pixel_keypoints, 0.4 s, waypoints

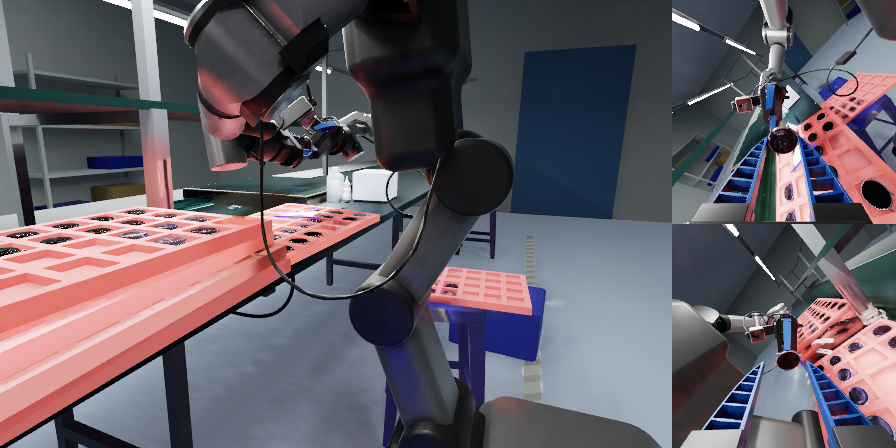R -65 -209 1014, -35 17 -92, -66 66 37, 59. L -83 -183 961, 42 -9 90, 63 74 -22, 43. Camera 245, 0 -98 -21

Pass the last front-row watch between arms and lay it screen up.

R487375473480352468458392470 L436376505471384506457361499
